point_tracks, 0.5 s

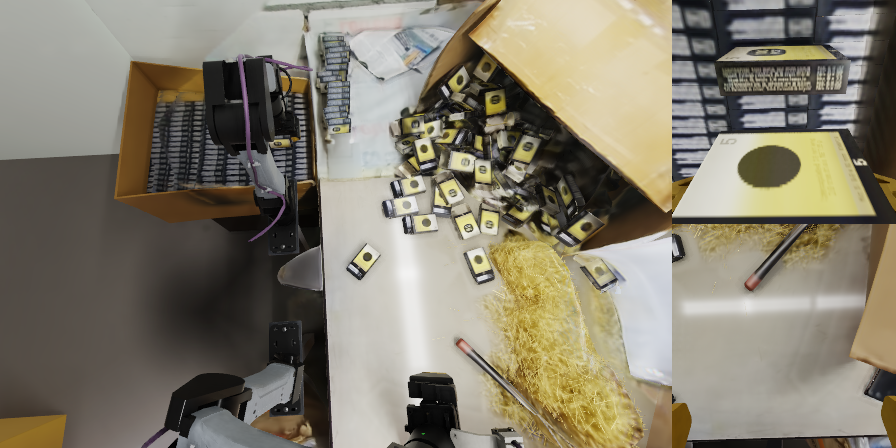R 159 295 462, 46 19 87, 6 97 -25, 93. L -162 -253 922, 0 28 96, 100 -6 1, 65. Camera 837, 0 -25 -97
0: (426.7, 462.5, 0.358)
1: (438.5, 382.6, 0.476)
2: (449.4, 469.0, 0.448)
10: (272.7, 112.3, 0.807)
11: (295.3, 137.0, 0.922)
12: (266.2, 138.6, 0.921)

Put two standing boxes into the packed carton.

0: (426.6, 462.5, 0.358)
1: (438.5, 382.5, 0.476)
2: (449.3, 469.0, 0.448)
10: (276.0, 122.1, 0.853)
11: (295.3, 143.8, 0.969)
12: (271.2, 145.1, 0.968)
